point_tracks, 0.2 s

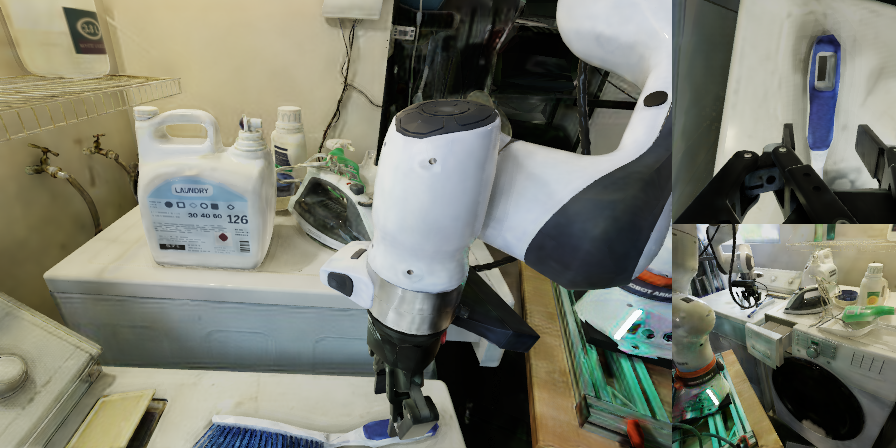R 66 222 393, -3 87 48, 20 48 -86, 50. Camera 485, 4 -88 -47
0: (402.6, 337.0, 0.335)
1: (380.7, 380.7, 0.424)
2: (400.4, 436.7, 0.363)

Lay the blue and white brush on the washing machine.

0: (393.4, 355.4, 0.346)
1: (372.5, 395.7, 0.432)
2: (390.6, 451.9, 0.373)
